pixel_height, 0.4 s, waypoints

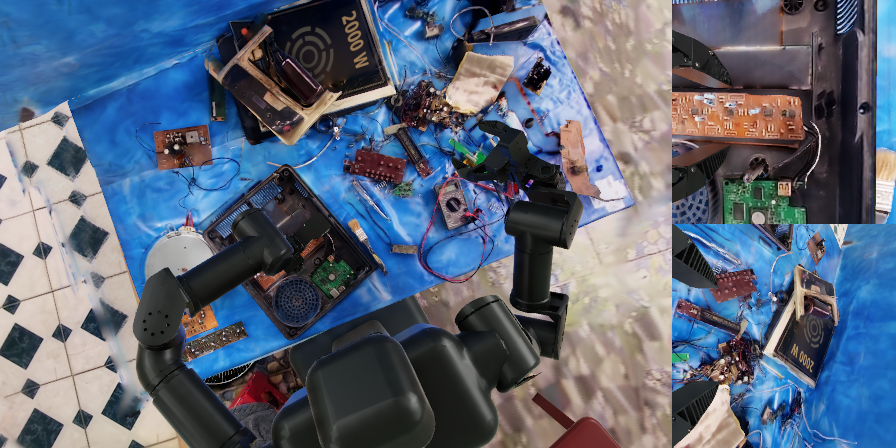R 284 1196 288, -63 59 50, 63 1 78, 94. L -123 1374 28, -1 100 0, 64 1 -76, 64. Camera 1401, 0 100 8, 100 0 0

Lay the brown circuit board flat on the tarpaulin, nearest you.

L291256014500500500499
